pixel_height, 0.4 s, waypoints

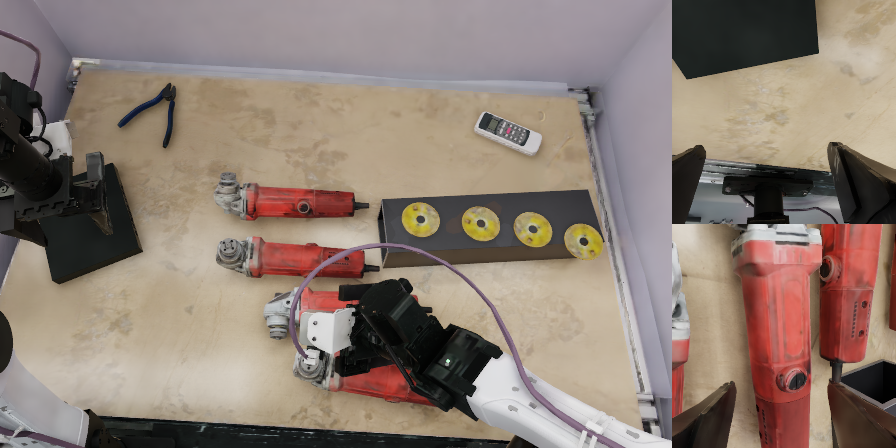R 53 737 176, -53 75 40, 4 -45 89, 67. L -391 673 292, 1 100 2, 97 -2 23, 95. Camera 822, 2 91 41, 100 -2 0

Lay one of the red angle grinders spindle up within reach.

R355315089502497502500 L069230153498502501500
